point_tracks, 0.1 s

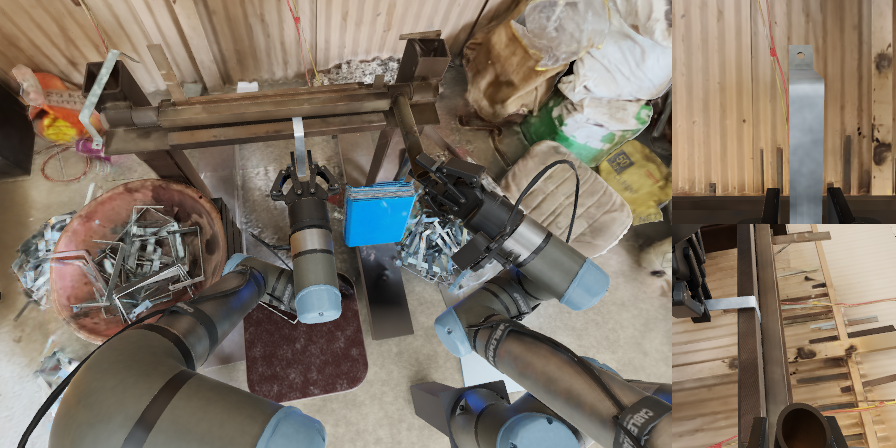R 144 -98 572, -75 -62 21, 14 -46 -88, 32. L -71 -134 682, -15 -89 43, -99 12 -10, 29. Camera 1286, 6 -34 -94
0: (479.3, 209.9, 0.546)
1: (415.0, 175.6, 0.594)
2: (425.8, 157.1, 0.549)
10: (308.1, 209.5, 0.630)
11: (289.3, 159.4, 0.679)
12: (313.2, 157.0, 0.685)

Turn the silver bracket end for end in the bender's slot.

0: (475.7, 213.1, 0.559)
1: (413.2, 178.9, 0.606)
2: (423.5, 161.5, 0.561)
10: (308.1, 209.4, 0.630)
11: (289.2, 159.3, 0.679)
12: (313.3, 157.0, 0.684)
